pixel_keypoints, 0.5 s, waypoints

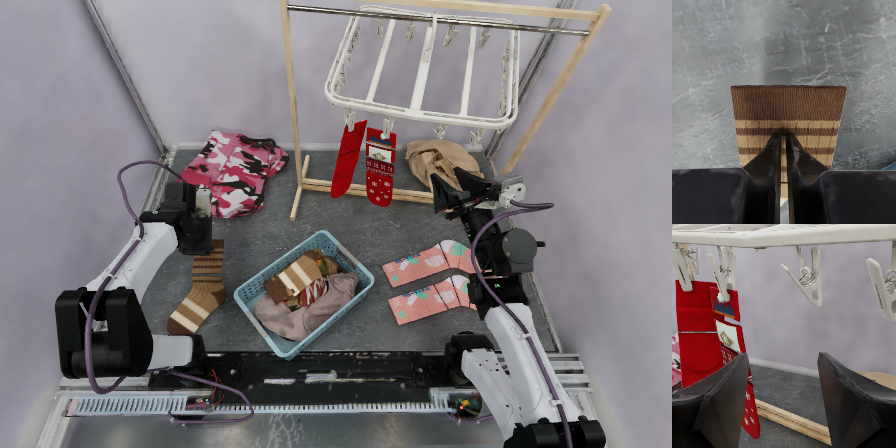R 224 -98 710, -32 -93 17, 93 -28 22, 49. L -333 66 912, -5 12 99, 100 -3 5, 3. Camera 891, 2 -57 -82

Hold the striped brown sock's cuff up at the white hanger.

R634511500595434499627420501 L345534422372516430366516432
